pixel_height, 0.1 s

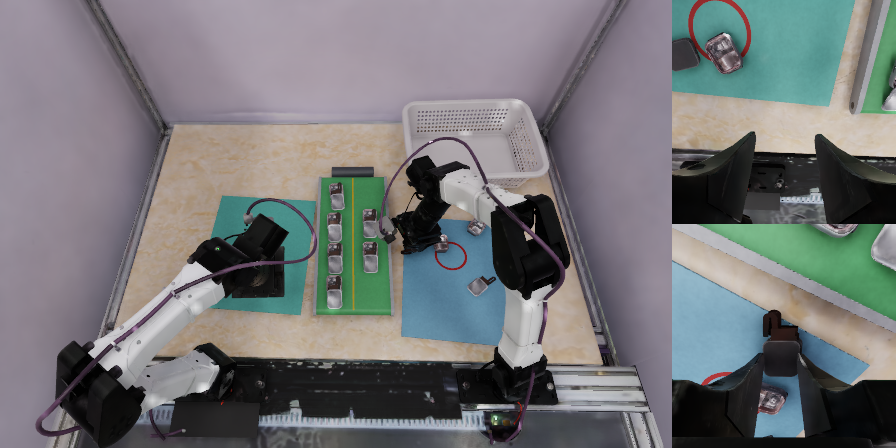R 172 927 489, -32 93 -15, -39 1 92, 33. L -179 834 332, 0 93 38, 100 0 0, 55. Camera 954, -3 86 51, 100 3 0

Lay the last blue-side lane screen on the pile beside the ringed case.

R416242026501500500494 L264290120500500500499
